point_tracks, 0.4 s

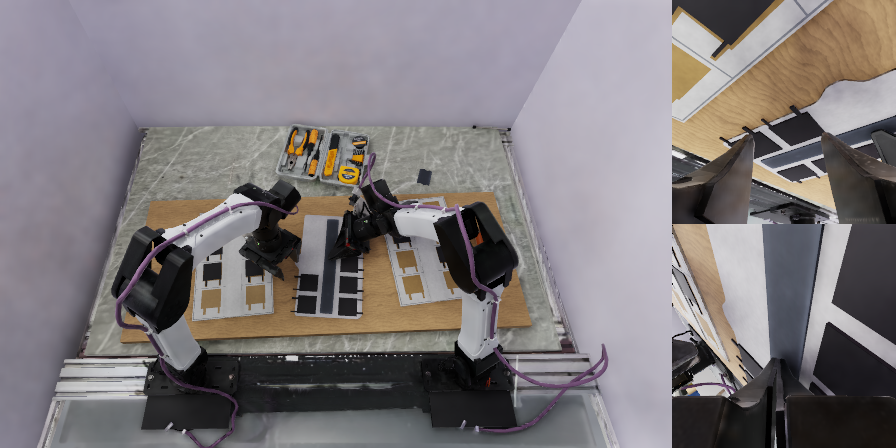R -8 76 1035, -76 31 57, 65 39 65, 0. L -120 101 972, -1 50 87, 55 -72 42, 52. Camera 964, 2 -50 -86
0: (370.7, 240.1, 0.966)
1: (330.1, 252.5, 1.028)
2: (335.3, 255.1, 1.041)
10: (280.3, 243.2, 0.868)
11: (294.6, 255.0, 0.987)
12: (276.7, 277.9, 0.957)

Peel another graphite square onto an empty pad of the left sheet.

0: (371.4, 241.0, 0.969)
1: (331.9, 253.5, 1.035)
2: (337.2, 256.1, 1.048)
10: (295.9, 247.3, 0.865)
11: (313.1, 260.4, 0.980)
12: (287.8, 276.8, 0.961)
